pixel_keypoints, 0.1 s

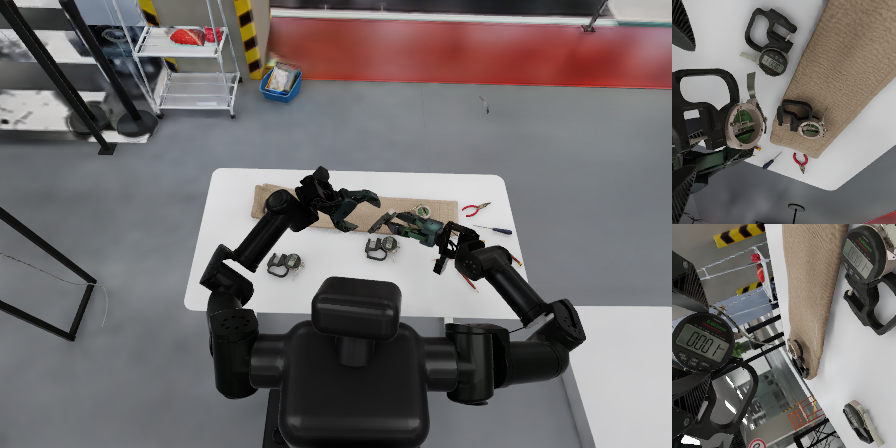R 181 -17 1290, -82 -32 48, -58 39 -72, 56. L 115 -14 1247, 71 29 64, 65 -63 -43, 96. Camera 1304, 1 -50 -86

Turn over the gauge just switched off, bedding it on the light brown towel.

R588505501555484486550491509 L510473498548474501525508496
